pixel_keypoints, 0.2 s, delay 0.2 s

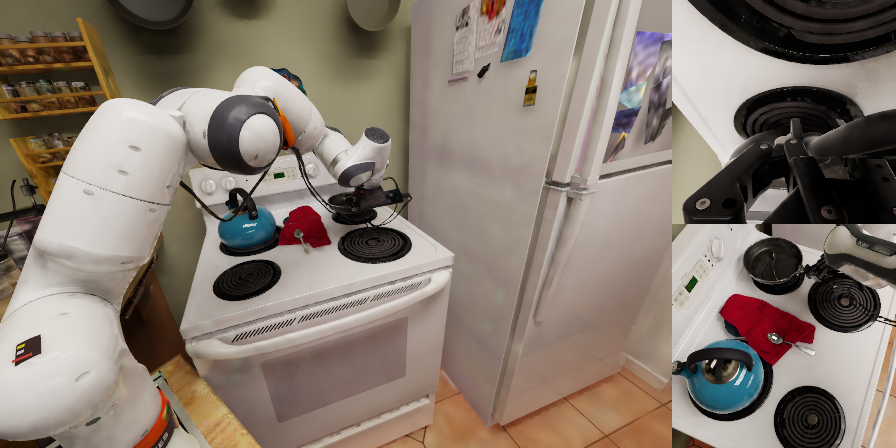R 95 -58 1000, -4 50 86, -97 19 -16, 31. Camera 462, -9 -90 -43

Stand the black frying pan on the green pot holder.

R515419391514454402508454406
